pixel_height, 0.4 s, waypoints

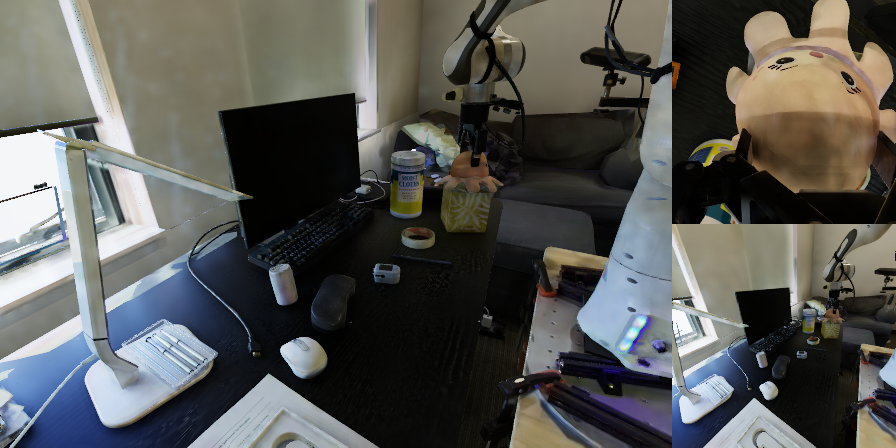R 379 278 980, 1 100 -2, 3 -2 -100, 84. Camera 482, -2 43 90, 100 4 0

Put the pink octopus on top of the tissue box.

R468160210501500502461
